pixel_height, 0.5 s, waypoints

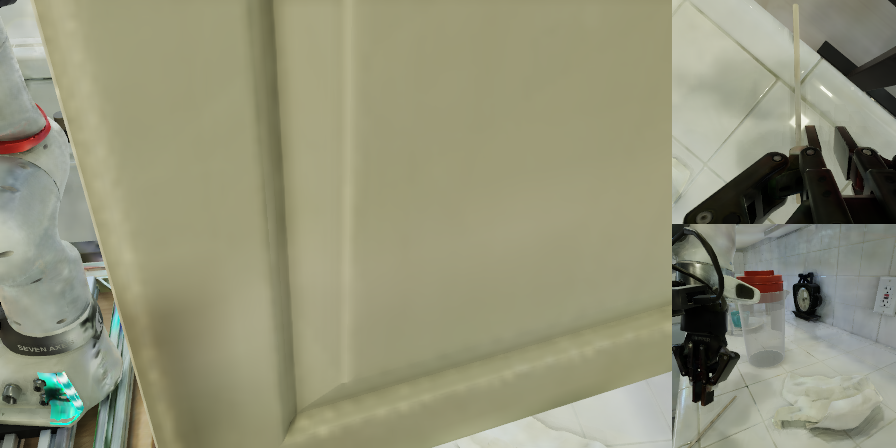R 1 780 562, -20 95 -24, -72 2 70, 18. Camera 829, 0 65 76, 100 0 0

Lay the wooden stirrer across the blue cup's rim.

R344412049499496506499
